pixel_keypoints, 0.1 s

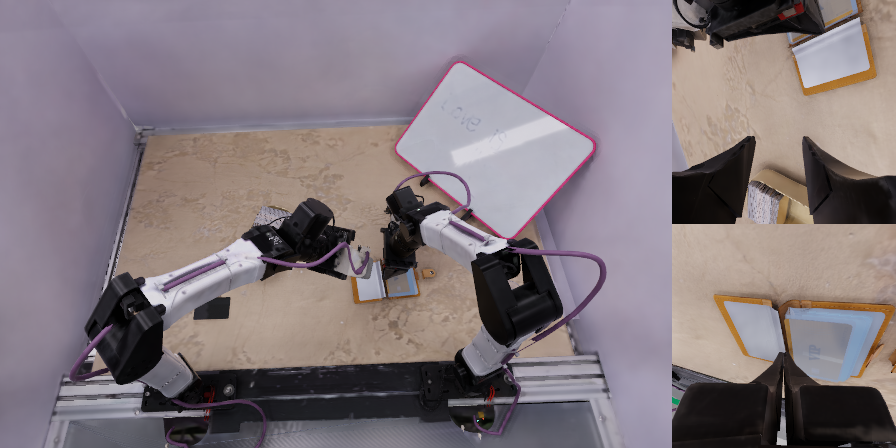R 122 119 957, -27 41 87, 96 14 23, 0. L 2 57 889, 62 12 77, -19 98 0, 50. Camera 938, -2 -47 -88

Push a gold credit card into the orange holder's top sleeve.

R570547507546569507553570507 L448525486478551502487503491
